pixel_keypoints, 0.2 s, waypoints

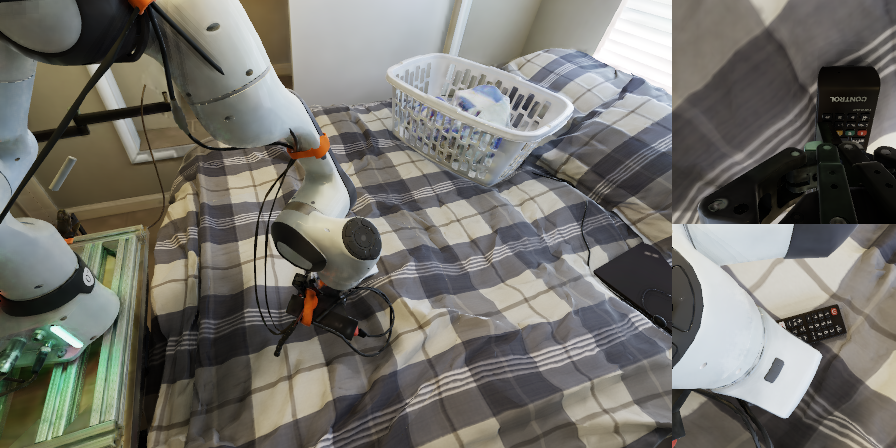R -55 176 803, -28 45 85, -91 -40 -9, 0. Camera 779, 3 -71 -71

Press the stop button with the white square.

R494576490485604490474597489
